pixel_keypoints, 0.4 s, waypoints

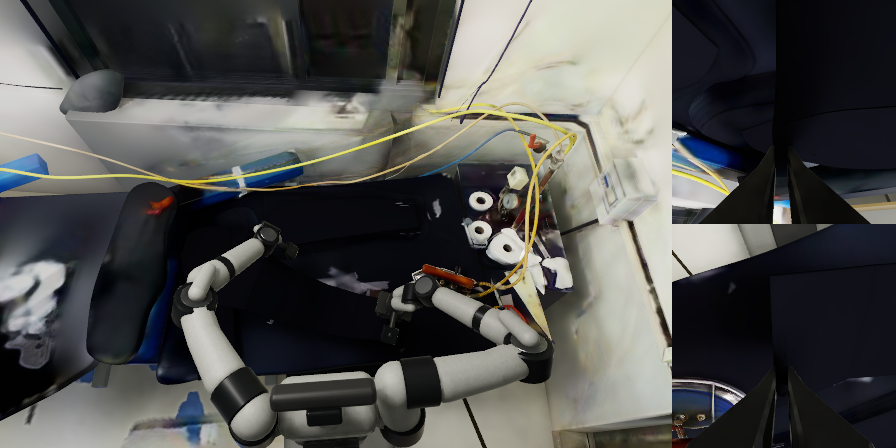R 163 279 1220, -7 51 85, -96 -26 7, 9. L -250 77 1316, -35 37 86, -34 80 -49, 9. Camera 1386, -2 -51 -86

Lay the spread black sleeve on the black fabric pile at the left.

R514656466509677467503671468 L419500519412514525415509520
